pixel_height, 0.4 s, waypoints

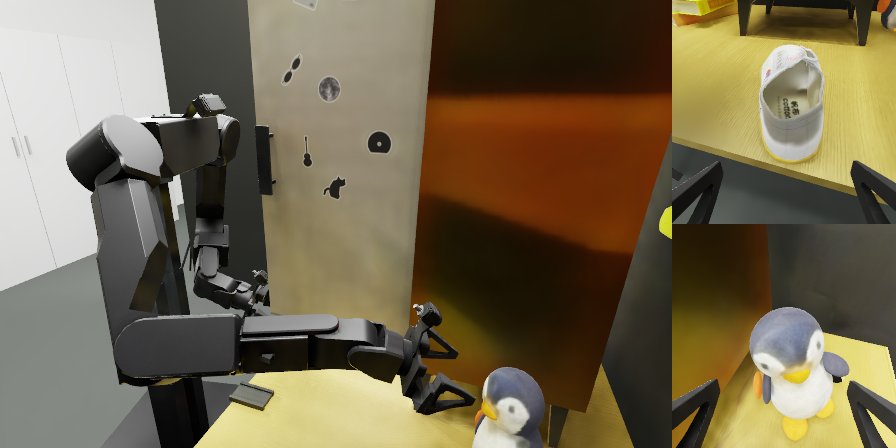R 200 438 481, 95 31 -6, -6 0 -100, 99. L -157 594 880, 91 39 -12, -13 0 -99, 99. Base. Camera 653, 0 34 94, 100 0 0

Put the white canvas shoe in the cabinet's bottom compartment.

R458375215500500500501 L293322046499500499501
